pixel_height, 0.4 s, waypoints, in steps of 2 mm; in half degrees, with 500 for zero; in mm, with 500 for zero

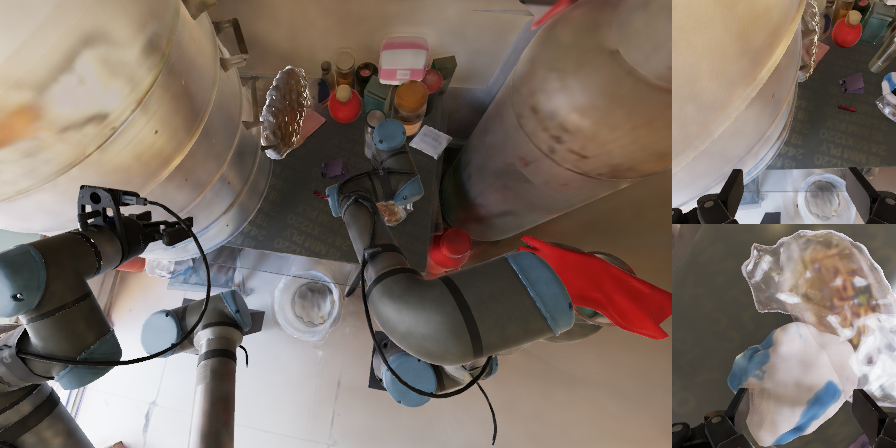R 72 999 382, 0 100 0, -88 0 -48, 87. L -387 619 167, 8 87 49, 99 0 -16, 88. Camera 1573, -8 97 23, 100 8 0

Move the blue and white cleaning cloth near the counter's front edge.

R382183275500500500499
